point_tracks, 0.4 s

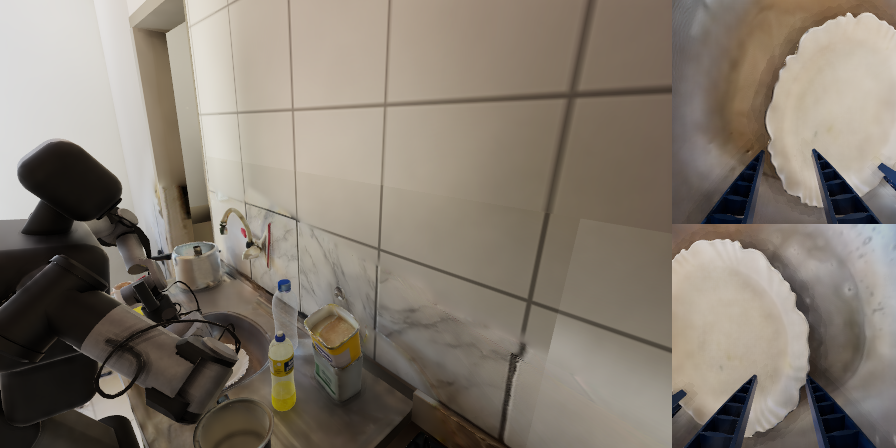R -403 493 978, -3 77 64, 33 61 -72, 46. L -511 455 1094, 39 89 24, 84 -23 -49, 45. Camera 698, 0 -95 -30
0: (194.5, 366.0, 0.901)
1: (204.2, 374.7, 1.001)
2: (205.0, 395.7, 0.954)
10: (169.0, 328.3, 1.064)
11: (192.9, 356.3, 1.078)
12: (181.3, 356.9, 1.110)

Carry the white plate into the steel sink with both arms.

0: (193.6, 363.6, 0.893)
1: (203.5, 372.9, 0.993)
2: (204.3, 393.8, 0.945)
10: (166.0, 325.8, 1.059)
11: (189.8, 354.2, 1.072)
12: (177.8, 355.0, 1.103)
